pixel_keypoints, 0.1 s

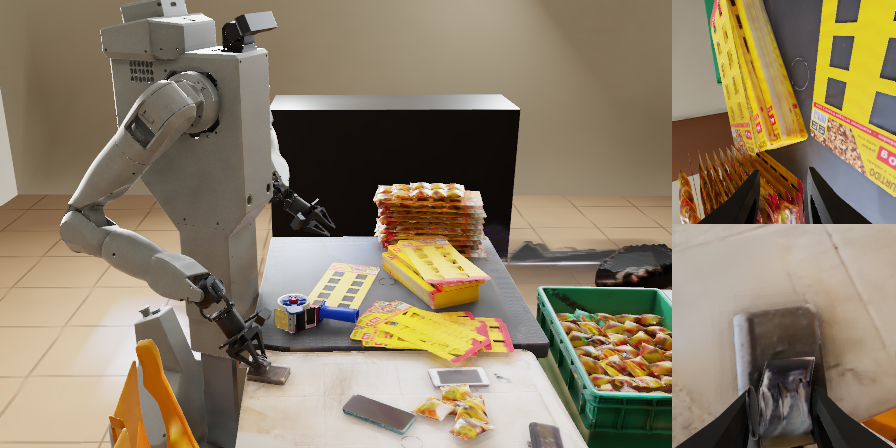R -188 336 1690, 59 80 8, -31 32 -89, 38. L -22 19 2201, 81 59 -6, -52 76 40, 29. Camera 922, 0 -94 -34

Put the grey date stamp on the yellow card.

R395646500428696498420712502 L466470504491513506500493504
